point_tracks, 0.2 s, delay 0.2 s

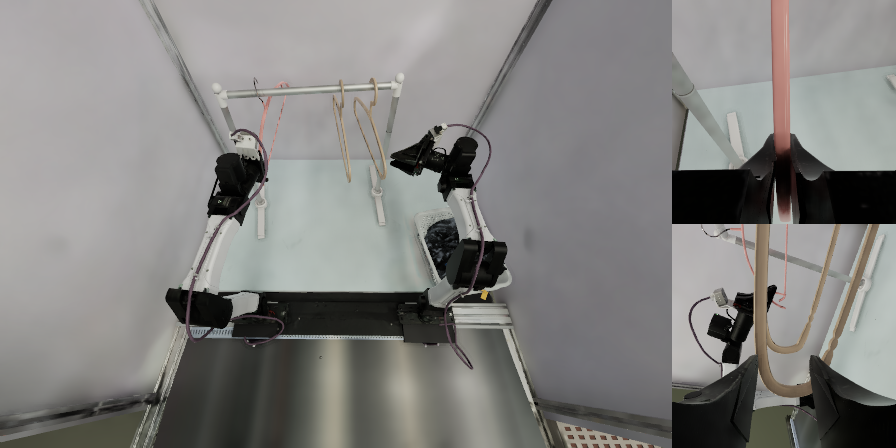R 188 -208 767, -88 -41 26, 16 26 95, 41. L -241 -202 794, 13 -75 65, 99 12 -5, 9. Camera 950, -1 -51 -86
0: (432.5, 171.8, 0.737)
1: (396.1, 153.2, 0.738)
2: (394.7, 163.3, 0.797)
10: (249.3, 186.2, 0.716)
11: (266.7, 162.9, 0.793)
12: (258.2, 161.9, 0.795)

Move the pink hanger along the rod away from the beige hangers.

0: (439.2, 195.4, 0.726)
1: (400.7, 180.8, 0.770)
2: (406.1, 188.4, 0.821)
10: (245.0, 190.7, 0.729)
11: (263.2, 168.9, 0.809)
12: (257.5, 167.9, 0.811)
